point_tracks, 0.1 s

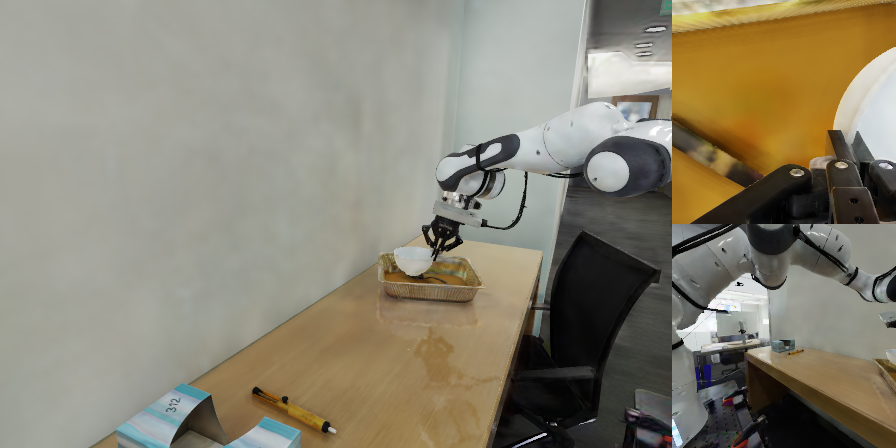R 300 99 1219, -27 92 29, -93 -33 17, 5. Camera 499, 1 -97 -23
0: (447.7, 220.4, 1.185)
1: (437.8, 257.7, 1.217)
2: (429.9, 254.9, 1.222)

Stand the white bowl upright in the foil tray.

0: (445.0, 233.7, 1.197)
1: (434.5, 269.9, 1.231)
2: (428.3, 267.5, 1.236)
